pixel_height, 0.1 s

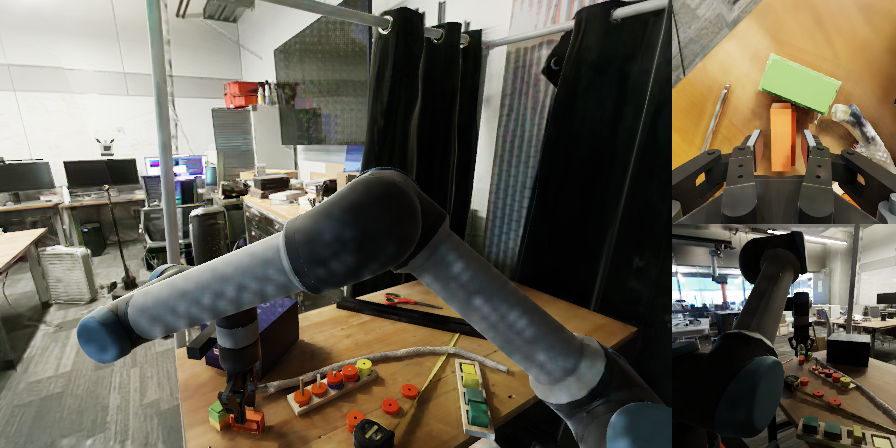R -191 503 537, -1 100 0, 20 0 98, 35. Camera 552, -1 25 97, 100 2 0

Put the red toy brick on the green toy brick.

R248411037500500498465
